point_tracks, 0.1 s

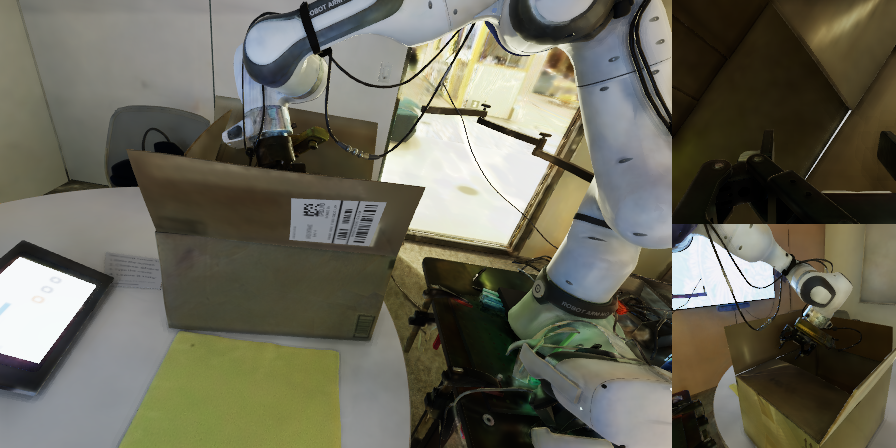R -91 -5 643, 21 98 2, 65 -13 -75, 75. Camera 628, 15 -84 -52
0: (276.8, 161.7, 0.641)
1: (277.2, 224.4, 0.678)
2: (303.7, 218.0, 0.608)

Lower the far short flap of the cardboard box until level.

0: (277.8, 131.3, 0.627)
1: (269.3, 193.3, 0.672)
2: (292.3, 194.6, 0.617)
